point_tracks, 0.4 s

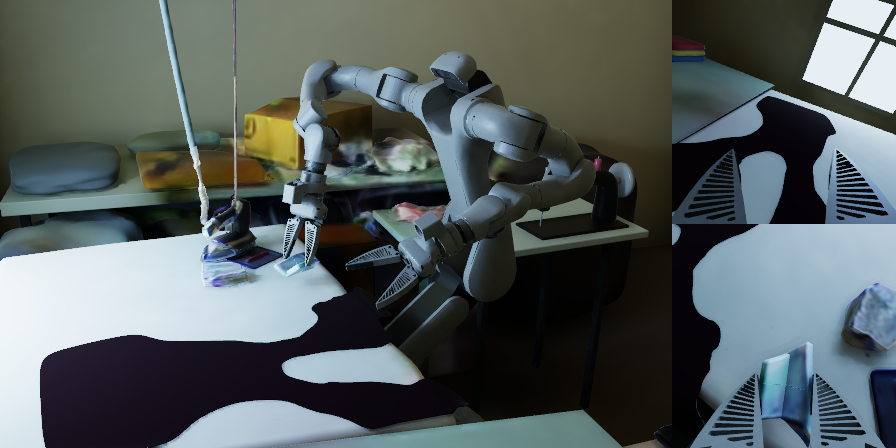R -106 92 1920, -20 98 9, -79 -21 57, 68. L 63 132 1521, -87 45 -22, -47 -58 67, 119. Base. Camera 820, 0 -94 -34
0: (306.1, 214.9, 1.909)
1: (310.1, 261.4, 1.895)
2: (285.7, 253.6, 1.945)
10: (410.9, 259.1, 1.548)
11: (349.4, 265.0, 1.568)
12: (381.0, 305.3, 1.475)
base: (0.000, 0.000, 0.000)

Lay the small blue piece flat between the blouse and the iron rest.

0: (306.7, 223.8, 1.918)
1: (310.8, 270.1, 1.904)
2: (286.7, 262.3, 1.954)
10: (411.0, 259.1, 1.548)
11: (349.3, 264.8, 1.568)
12: (381.1, 305.3, 1.474)
